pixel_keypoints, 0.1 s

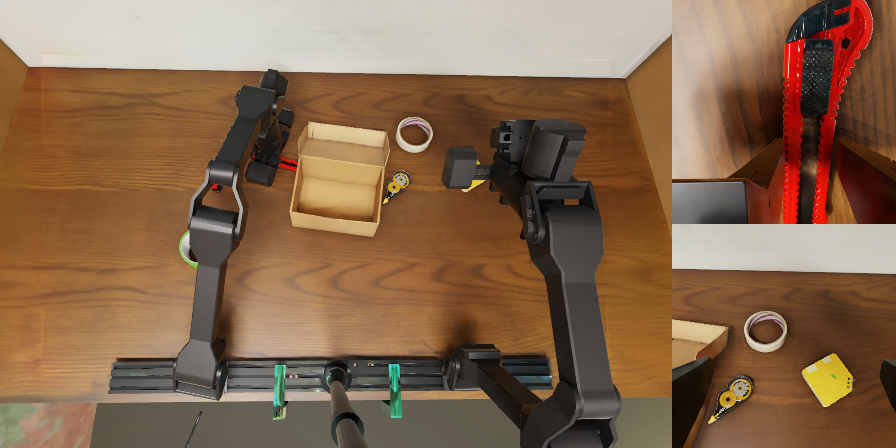R 257 -122 679, -4 -54 84, 100 0 4, 86. L -149 -157 981, -2 28 96, 26 -93 27, 22. Camera 895, 4 -33 -94

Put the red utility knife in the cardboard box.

R681440500 L422359478432390478429402484
